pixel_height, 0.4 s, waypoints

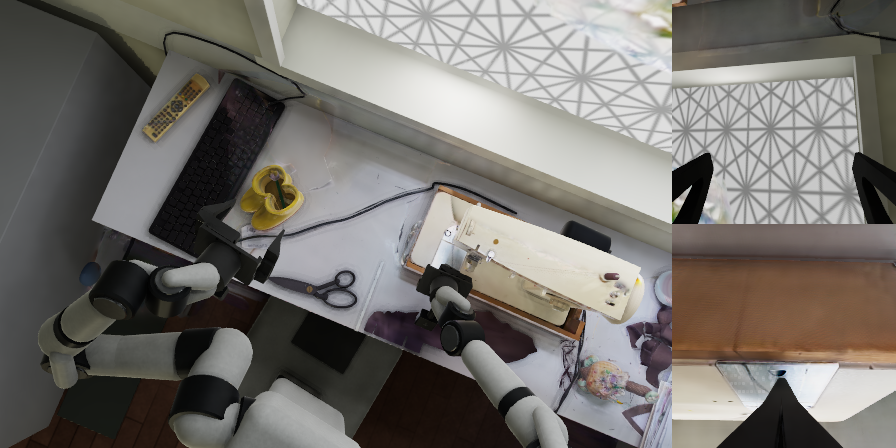R 250 1260 14, 20 86 46, -92 1 39, 0. L -123 900 86, 42 62 66, -85 0 53, 89. Camera 1349, 1 100 9, 100 -1 0

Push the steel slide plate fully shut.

R448270115502501499540 L255221449500500500499
